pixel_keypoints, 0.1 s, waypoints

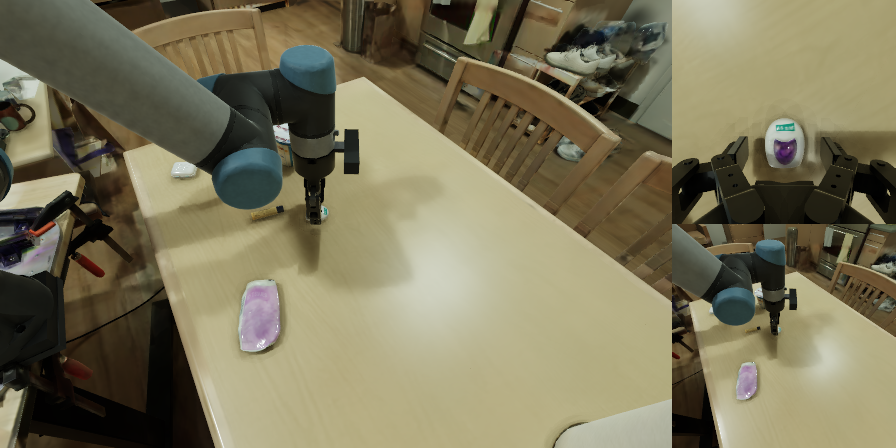R -39 -37 671, -1 63 78, -2 78 -63, 66. Camera 530, 0 -63 -78

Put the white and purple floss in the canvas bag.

R478412512482454513479503508
